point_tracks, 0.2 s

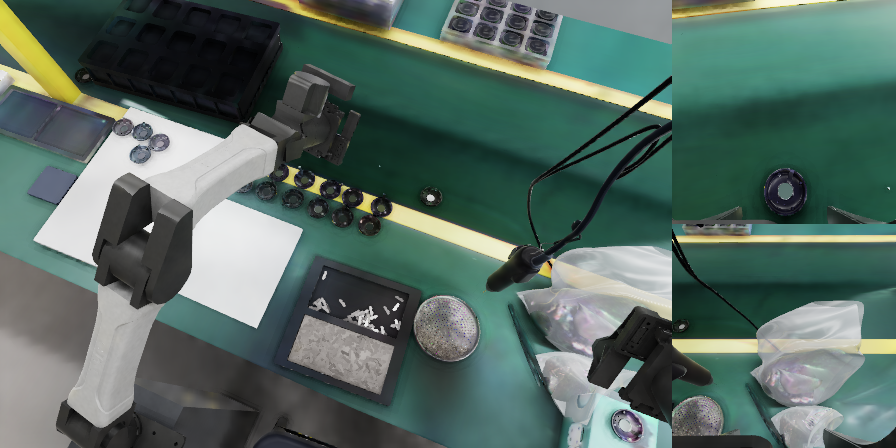R 350 163 512, 27 -36 89, 93 34 -15, 73. L -18 -164 871, 38 -31 87, 85 48 -21, 73. Camera 762, 0 -41 -91
0: (673.0, 442.7, 0.405)
1: (590.4, 346.0, 0.519)
2: (671.2, 376.0, 0.505)
10: (300.0, 152.5, 0.767)
11: (346.9, 153.1, 0.861)
12: (307.8, 132.9, 0.881)

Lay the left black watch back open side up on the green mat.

0: (672.9, 442.7, 0.405)
1: (590.1, 346.0, 0.519)
2: (671.3, 376.2, 0.505)
10: (303.9, 151.5, 0.780)
11: (348.9, 151.1, 0.874)
12: (312.3, 132.2, 0.893)
